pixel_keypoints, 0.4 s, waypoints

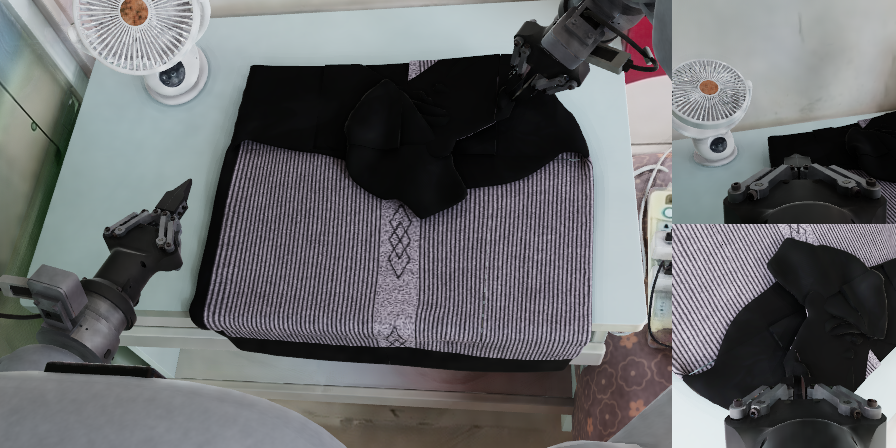R 219 -162 948, -24 29 93, -78 -63 0, 9. L -174 -46 889, 36 -71 61, 93 21 -31, 0. Camera 891, -18 -47 -86

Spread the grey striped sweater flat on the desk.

R719233496678315496665300496 L354520527411415522398410522
